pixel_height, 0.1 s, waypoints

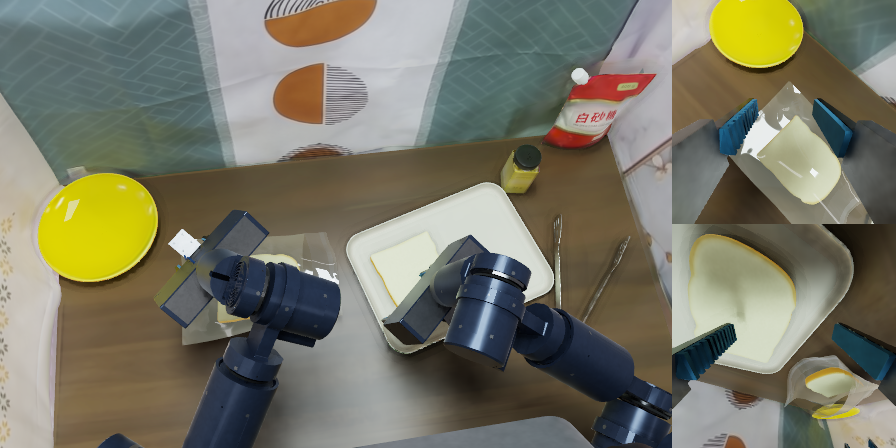R 113 914 254, -22 96 17, -64 -1 -76, 92. L -213 846 301, -39 83 41, 63 -8 77, 51. Camera 971, 0 92 39, 100 0 0

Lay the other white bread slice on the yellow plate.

R432310062499529498501 L207247141508527514499
